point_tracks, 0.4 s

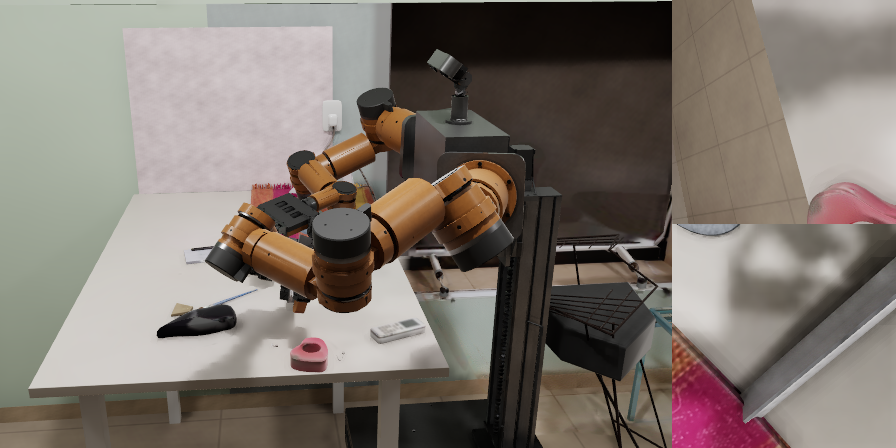R -153 109 1914, -6 94 33, 98 -1 20, 48, tips -96 -75 147, -101 -122 151, -78 -140 150, -38 -90 42, -19 -109 34. L -112 187 1626, 5 98 -18, -52 18 83, 150, tips -93 47 166, -182 206 116, -154 227 117, -37 91 43, -19 109 34. Camera 820, 0 -94 -34
0: (281.4, 222.4, 1.874)
1: (267.5, 264.0, 1.907)
2: (292.1, 263.6, 1.920)
3: (-0.096, -0.075, 0.147)
4: (-0.101, -0.122, 0.151)
5: (-0.078, -0.140, 0.150)
6: (-0.038, -0.090, 0.042)
7: (-0.019, -0.109, 0.034)
10: (285.8, 253.6, 1.648)
11: (271.6, 307.8, 1.697)
12: (305.7, 301.4, 1.555)
13: (-0.093, 0.047, 0.166)
14: (-0.182, 0.206, 0.116)
15: (-0.154, 0.227, 0.117)
16: (-0.037, 0.091, 0.043)
17: (-0.019, 0.109, 0.034)

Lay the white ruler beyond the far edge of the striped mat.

0: (287.4, 236.8, 1.888)
1: (271.5, 277.6, 1.920)
2: (298.2, 277.5, 1.936)
3: (-0.096, -0.073, 0.150)
4: (-0.106, -0.128, 0.152)
5: (-0.083, -0.148, 0.151)
6: (-0.038, -0.091, 0.042)
10: (285.7, 253.6, 1.648)
11: (271.6, 307.8, 1.697)
12: (305.6, 301.4, 1.555)
13: (-0.093, 0.048, 0.166)
15: (-0.155, 0.228, 0.116)
16: (-0.037, 0.091, 0.042)
